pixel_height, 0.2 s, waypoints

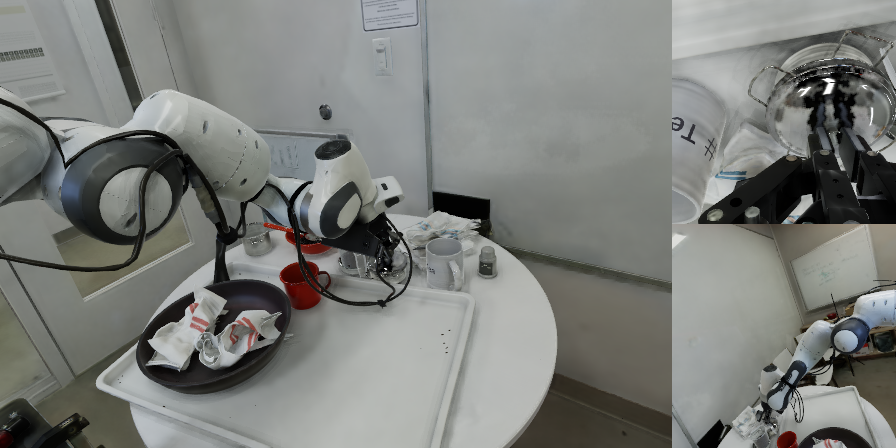R 45 518 845, 24 90 36, -81 -1 58, 14. Camera 585, -7 45 89, 99 14 0

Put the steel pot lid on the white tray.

R386246085499500500486
